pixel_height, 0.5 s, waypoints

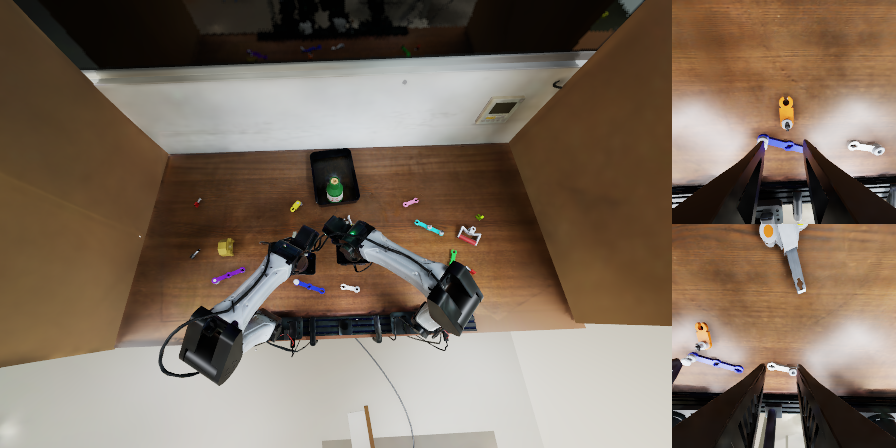R 42 799 186, 1 100 2, 100 -1 3, 32. L -121 825 164, 1 100 8, 100 -2 2, 40. Camera 910, -1 93 37, 100 1 0

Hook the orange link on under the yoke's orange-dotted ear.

R354261113498497502499 L307268068502498501501
